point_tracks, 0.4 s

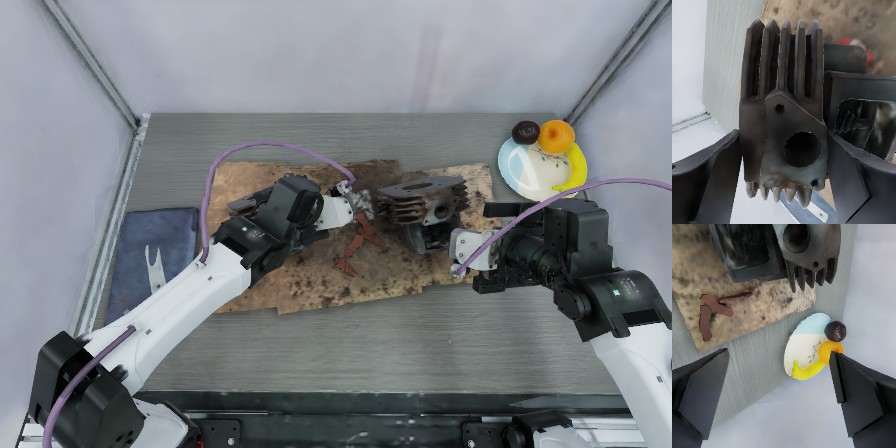R 277 19 678, -31 -25 92, 5 -97 -25, 87. L -105 -27 763, 9 -33 94, 34 90 28, 64. Camera 842, -1 -44 -90
0: (556.1, 258.3, 0.568)
1: (493.8, 264.5, 0.691)
2: (503.1, 204.5, 0.665)
10: (265.7, 231.5, 0.651)
11: (289.6, 229.3, 0.775)
12: (273.1, 189.8, 0.752)

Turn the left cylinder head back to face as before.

0: (573.3, 289.6, 0.537)
1: (506.8, 287.8, 0.662)
2: (530.1, 227.8, 0.639)
10: (266.7, 235.5, 0.648)
11: (285.7, 220.5, 0.766)
12: (277.6, 200.4, 0.752)
